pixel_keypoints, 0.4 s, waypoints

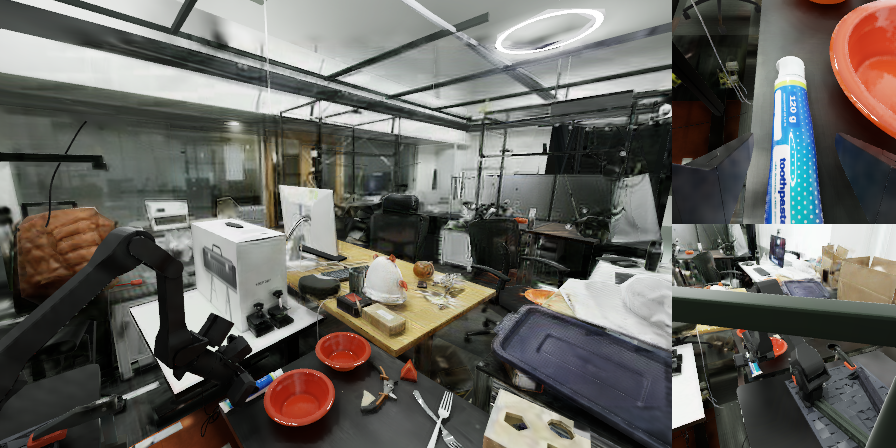R -231 425 720, 51 63 58, 66 14 -74, 61. Camera 595, 0 -98 -18

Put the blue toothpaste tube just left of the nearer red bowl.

R375706486404715492418744482
